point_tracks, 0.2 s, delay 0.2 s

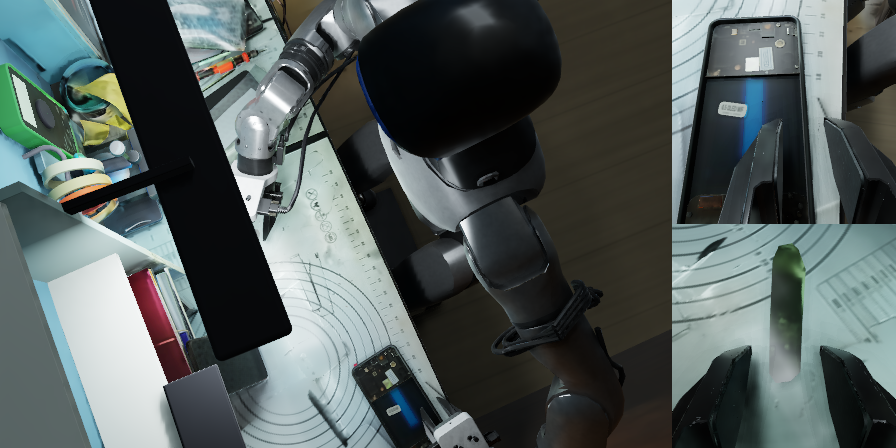R -123 11 873, -12 84 52, -98 -17 4, 36. L 133 252 818, -41 -51 75, 85 -52 11, 23. Camera 879, 0 -21 -98
0: (255.9, 156.7, 0.810)
1: (270.3, 234.7, 0.872)
2: (232.4, 228.1, 0.874)
10: (487.0, 483.3, 0.727)
11: (446.8, 400.7, 0.820)
12: (420.9, 418.1, 0.815)

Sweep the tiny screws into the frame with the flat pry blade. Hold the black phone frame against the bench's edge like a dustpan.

0: (257.1, 159.9, 0.825)
1: (271.2, 236.1, 0.887)
2: (234.4, 229.6, 0.890)
10: (485.3, 480.3, 0.741)
11: (446.4, 399.4, 0.834)
12: (421.1, 416.4, 0.829)
